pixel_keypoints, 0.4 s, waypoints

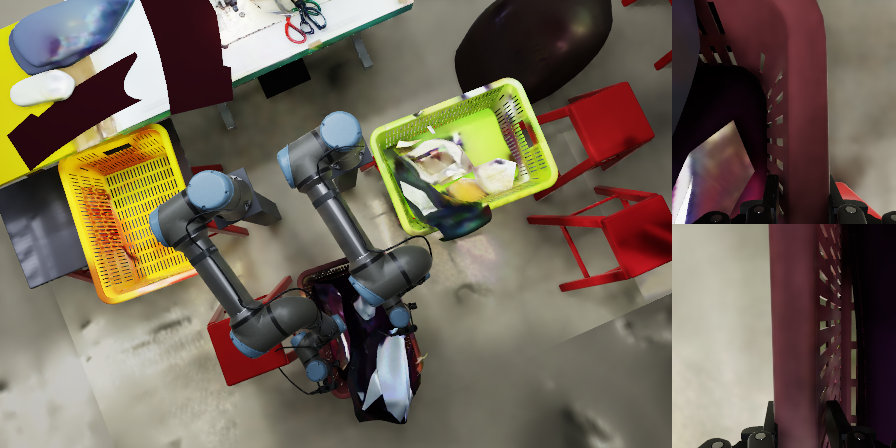R 292 374 1804, 17 10 98, -94 31 13, 33. L -39 636 1799, 11 30 95, -95 32 1, 30. Camera 2086, -3 -6 -100

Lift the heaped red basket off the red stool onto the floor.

R564627517566622517562624515 L489711518490710517494709517
